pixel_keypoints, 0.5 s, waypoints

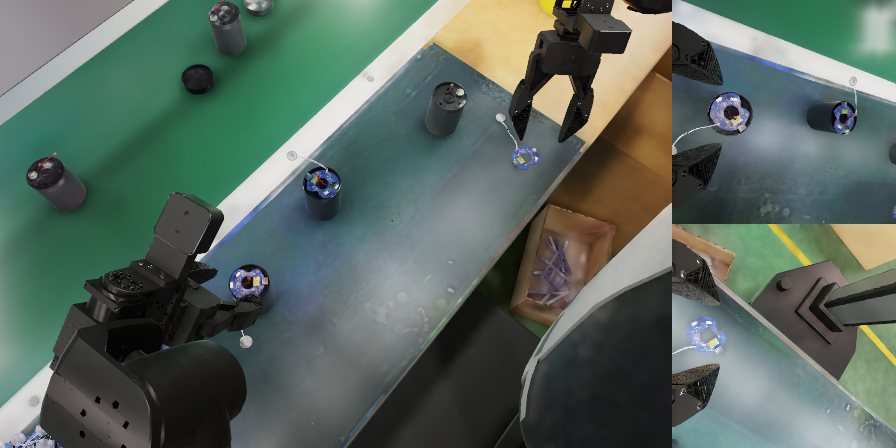R 334 -141 844, -3 80 60, -100 -6 2, 59. L -136 81 682, 26 -6 96, 85 48 -20, 59. Camera 792, 0 -39 -92

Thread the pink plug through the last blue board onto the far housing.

R716277533722382531672380530 L348620499423617498372569500
